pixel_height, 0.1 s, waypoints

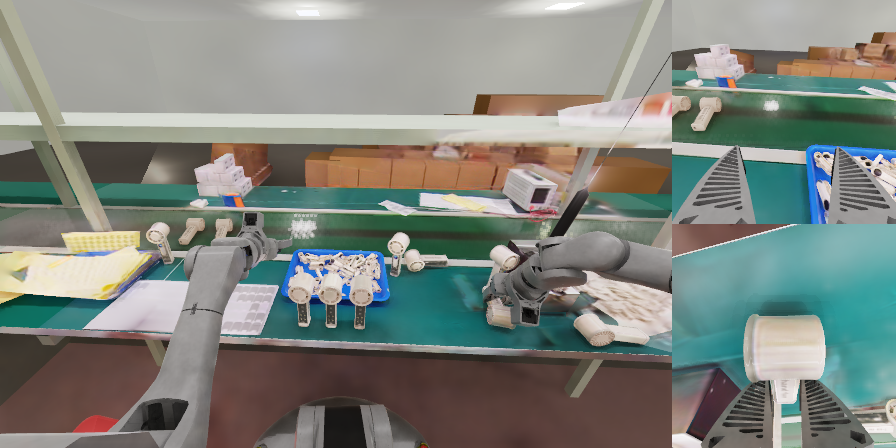R 475 578 613, 14 81 57, -97 0 24, 40. L -210 460 749, 1 44 90, 100 -2 0, 119. Base. Camera 605, 0 46 89, 100 0 0

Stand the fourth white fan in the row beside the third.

R496301032500500499485 L271242145 B499500500
